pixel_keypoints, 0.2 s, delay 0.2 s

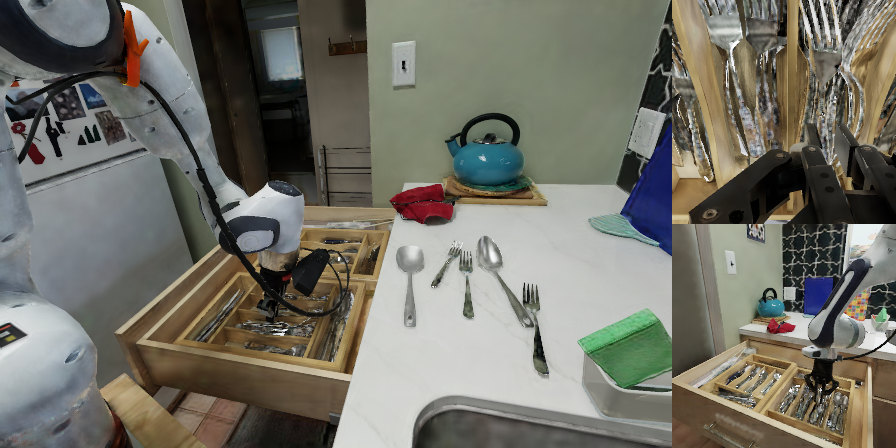R -156 223 807, -17 86 49, -26 44 -86, 18. Camera 398, -8 -90 -43

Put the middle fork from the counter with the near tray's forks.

R443503411443567413435577420
